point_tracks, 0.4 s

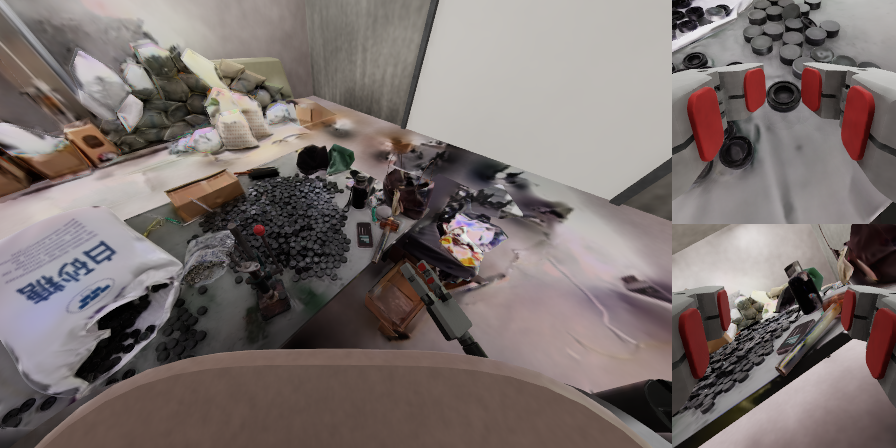R 317 168 767, -39 -75 53, 77 6 64, 106. L -564 531 563, -15 -23 96, 98 -12 13, 31. Base. Camera 823, -1 -66 -75
0: (433.0, 293.1, 0.703)
1: (405.4, 266.5, 0.727)
2: (420.9, 264.1, 0.807)
10: (106.8, 458.6, 0.448)
11: (157.1, 399.3, 0.566)
12: (138.0, 403.3, 0.560)
base: (0.000, 0.000, 0.000)

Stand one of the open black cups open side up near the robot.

0: (433.0, 293.1, 0.703)
1: (405.3, 266.5, 0.727)
2: (420.9, 264.0, 0.808)
10: (97.6, 462.2, 0.430)
11: (151.7, 400.3, 0.548)
12: (132.1, 404.4, 0.542)
